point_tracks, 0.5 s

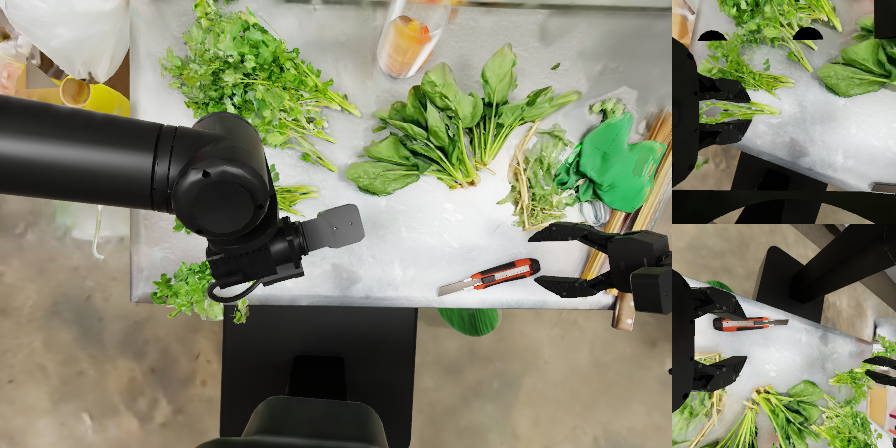R 353 61 659, -53 6 85, -18 -98 -5, 65. L -96 33 636, -13 -2 99, 24 97 5, 30. Camera 749, 2 4 -100
0: (618.1, 260.8, 0.557)
1: (541.9, 282.8, 0.661)
2: (534.4, 235.1, 0.657)
10: (277.4, 249.5, 0.517)
11: (282.8, 258.0, 0.637)
12: (275.4, 229.3, 0.635)

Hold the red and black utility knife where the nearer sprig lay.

0: (624.2, 265.7, 0.574)
1: (549.8, 287.7, 0.677)
2: (540.5, 241.5, 0.673)
10: (277.4, 249.8, 0.517)
11: (282.6, 257.2, 0.637)
12: (275.6, 230.3, 0.635)
